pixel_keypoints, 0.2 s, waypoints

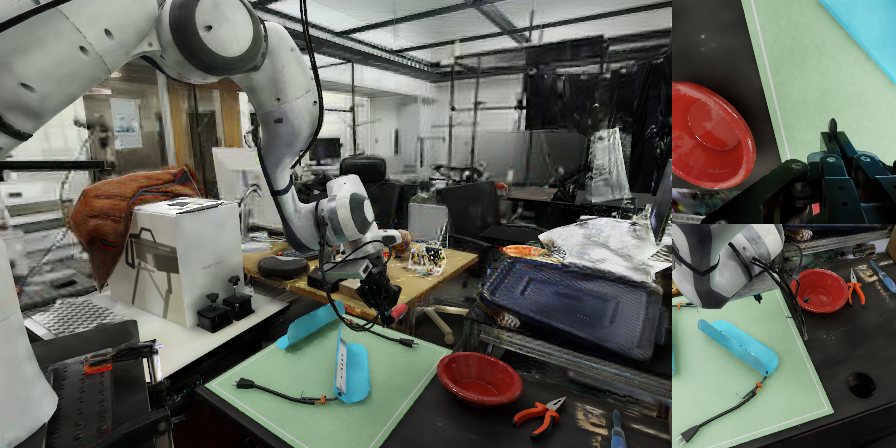R 119 224 841, 31 94 12, -63 11 76, 6. Camera 552, -2 -97 -23

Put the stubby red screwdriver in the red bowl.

R550572473566644484560643478
